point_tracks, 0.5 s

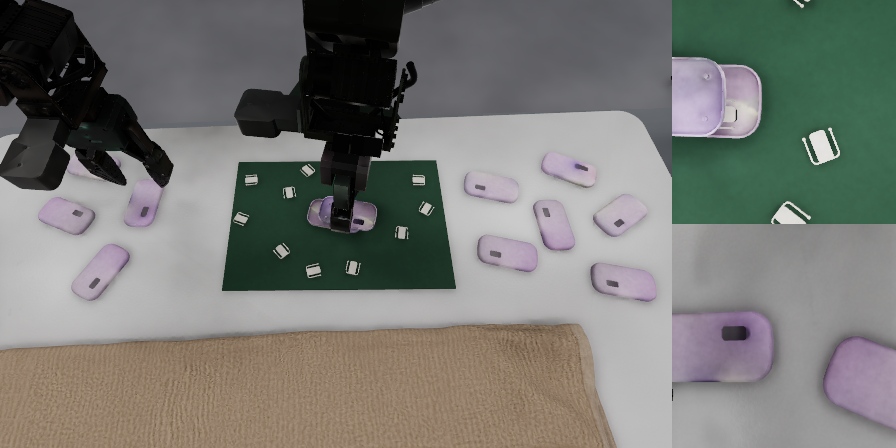R -306 -65 634, 1 47 88, -100 -7 5, 59. L 18 -19 607, 1 47 88, 21 -86 46, 47. Camera 559, -1 -47 -88
0: (104.4, 132.0, 0.528)
1: (167.9, 184.6, 0.632)
2: (119.8, 181.2, 0.636)
10: (349.1, 163.8, 0.501)
11: (351.7, 193.5, 0.622)
12: (343.2, 230.6, 0.592)

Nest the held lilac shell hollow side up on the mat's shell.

0: (104.4, 132.1, 0.529)
1: (168.2, 184.7, 0.632)
2: (119.5, 181.2, 0.636)
10: (334.8, 163.5, 0.507)
11: (339.1, 195.5, 0.626)
12: (331.7, 226.5, 0.600)
